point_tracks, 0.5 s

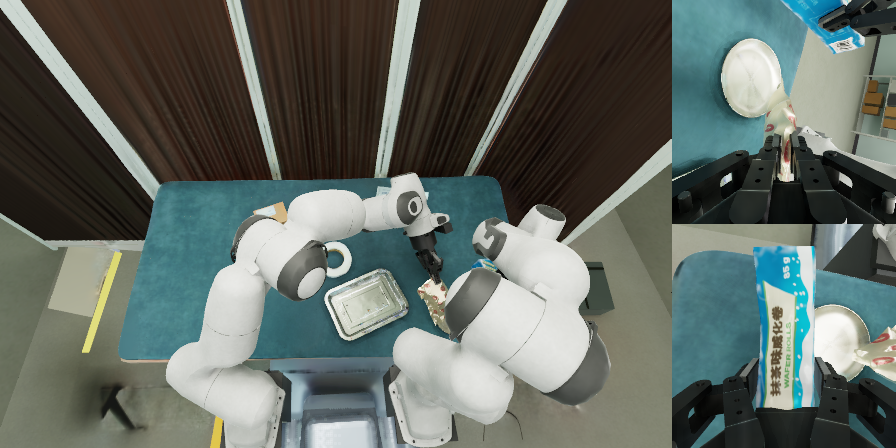R 483 204 1075, -8 71 70, -98 9 -20, 45. L 302 164 1083, 34 92 20, 25 11 -96, 7. Camera 1191, -1 -49 -87
0: (513.0, 266.8, 0.991)
1: (505.5, 290.2, 1.081)
2: (486.4, 292.8, 1.069)
10: (423.8, 241.8, 1.059)
11: (437.5, 278.9, 1.070)
12: (432.9, 276.6, 1.096)

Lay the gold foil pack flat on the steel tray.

0: (489.4, 275.9, 0.995)
1: (478.2, 299.1, 1.082)
2: (470.6, 300.1, 1.078)
10: (404.0, 241.2, 1.068)
11: (413.3, 279.1, 1.080)
12: (410.7, 277.1, 1.100)
